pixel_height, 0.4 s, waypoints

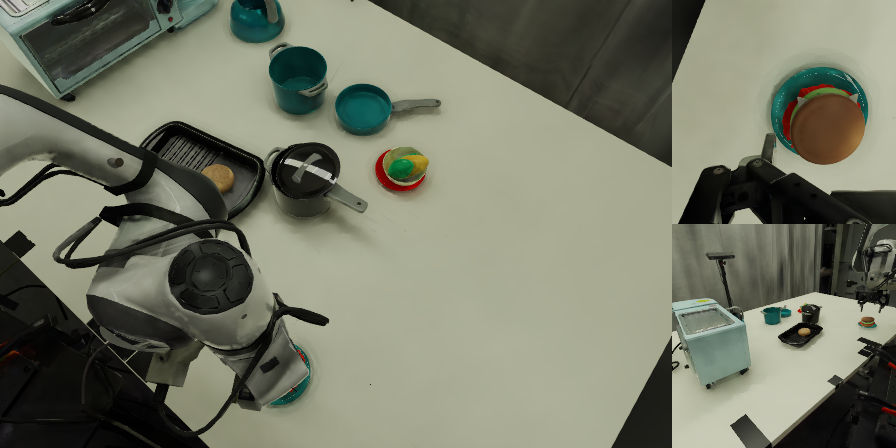R -106 758 162, 1 100 0, 16 0 99, 86. Camera 845, -1 89 45, 100 1 0

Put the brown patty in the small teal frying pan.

R273358084500500502499
